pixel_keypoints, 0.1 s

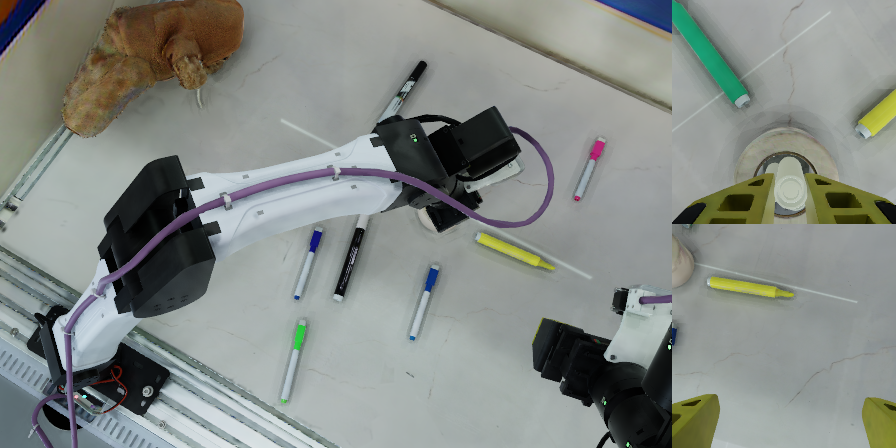R 287 130 576, 15 -29 95, 96 26 -8, 75. L 169 -41 725, 40 7 91, 42 87 -26, 13. Camera 758, 0 -28 -96

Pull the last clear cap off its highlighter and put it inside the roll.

R794770500709654500796690500 L598442519617471520611453515
